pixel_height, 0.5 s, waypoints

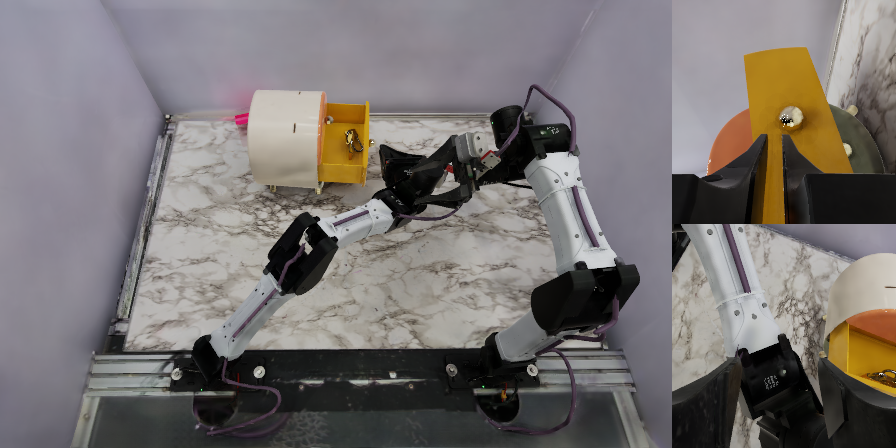R 160 632 440, -98 18 -7, -13 -34 93, 59. L 129 806 662, -7 19 98, -1 98 -19, 11. Camera 962, 0 87 49, 100 0 0

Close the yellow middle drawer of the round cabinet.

R419184331500500499501 L387156144500498502499
